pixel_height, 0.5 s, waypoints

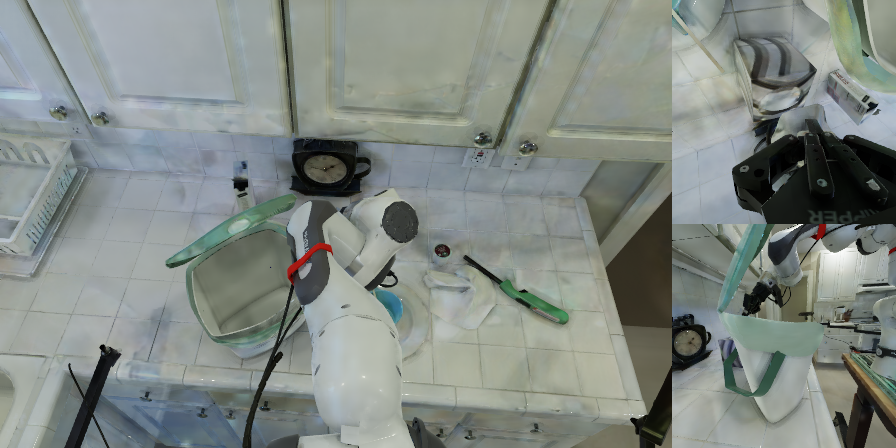R -4 911 657, -32 77 55, -91 -41 5, 2. Camera 1136, 0 81 58, 100 0 0

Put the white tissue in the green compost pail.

R299259272468551536498
